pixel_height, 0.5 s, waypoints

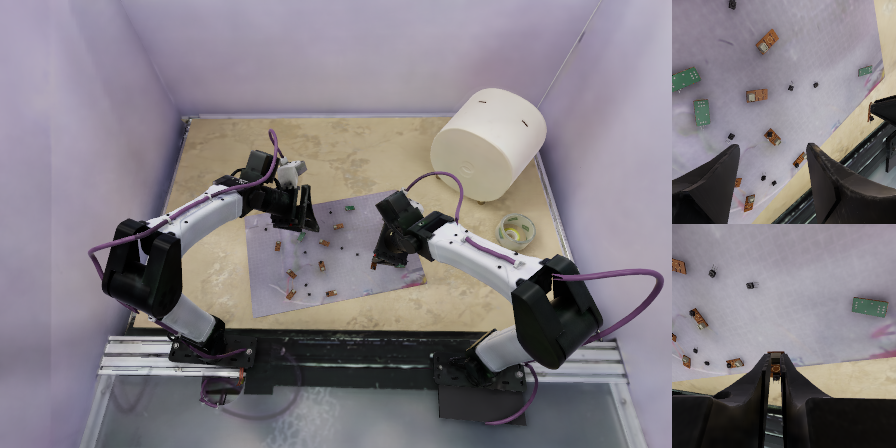R 78 836 370, -24 90 36, 90 34 -25, 7. L -98 812 448, 61 76 22, 79 -54 -31, 53. Camera 915, -3 87 48, 100 3 0

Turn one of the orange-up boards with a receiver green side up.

R370237124519488556493 L317219143495496450501
